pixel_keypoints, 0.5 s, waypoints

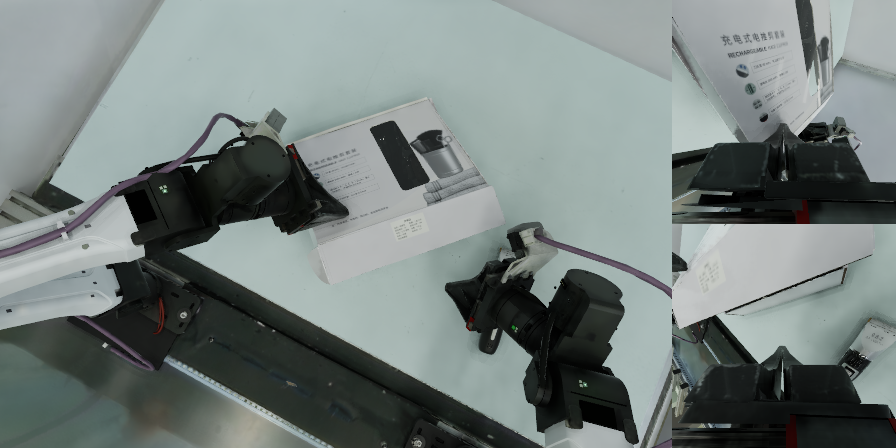R 179 94 650, -44 -48 76, 88 -7 47, 0. L 2 -23 616, 68 -15 72, 62 -40 -67, 0. Camera 757, 0 -17 -99

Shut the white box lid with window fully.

R682671494612591481620592487 L447522581507498581498506577
